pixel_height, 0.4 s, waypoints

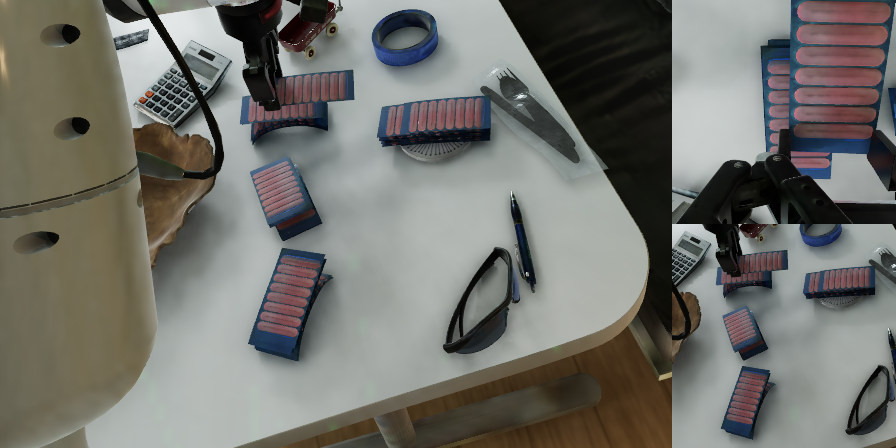R -252 632 711, -11 99 2, -1 2 -100, 56. Camera 717, -21 78 59, 97 25 0

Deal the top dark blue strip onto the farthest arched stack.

R252092071498496503489
